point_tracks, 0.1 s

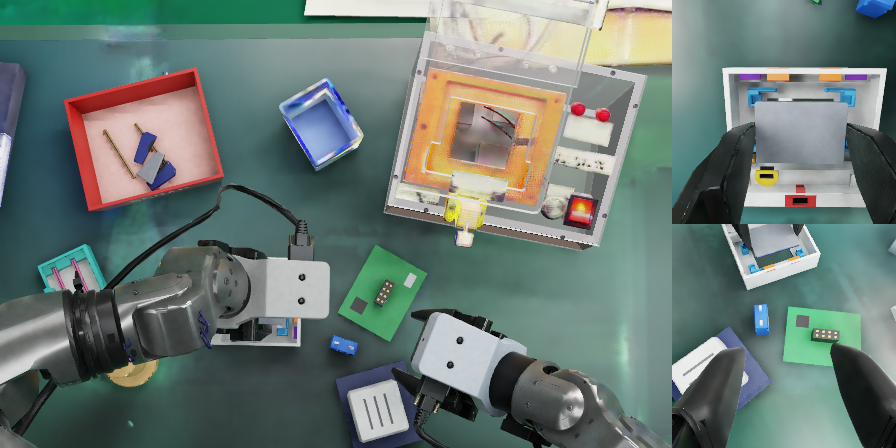R 67 109 761, -70 -18 69, 39 -91 15, 48. L -70 73 823, 25 16 96, -2 99 -16, 50. Camera 859, 1 -15 -99
0: (524.1, 387.3, 0.677)
1: (396.4, 380.7, 0.756)
2: (424.9, 309.9, 0.766)
10: (216.7, 288.7, 0.708)
11: (263.2, 334.7, 0.818)
12: (265.6, 263.3, 0.828)

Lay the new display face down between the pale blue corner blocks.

0: (523.9, 387.4, 0.677)
1: (396.3, 380.5, 0.756)
2: (424.5, 310.3, 0.766)
10: (212.9, 296.5, 0.715)
11: (264.6, 334.8, 0.825)
12: (267.5, 266.9, 0.832)
